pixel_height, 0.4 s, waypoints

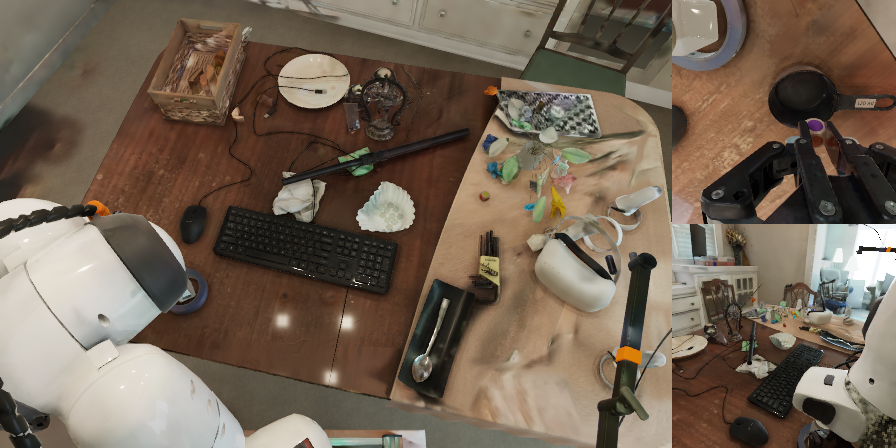R -525 967 355, -9 98 15, -84 0 -54, 20. Camera 1071, 0 89 45, 100 0 0

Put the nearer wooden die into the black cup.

R111279071500500500480
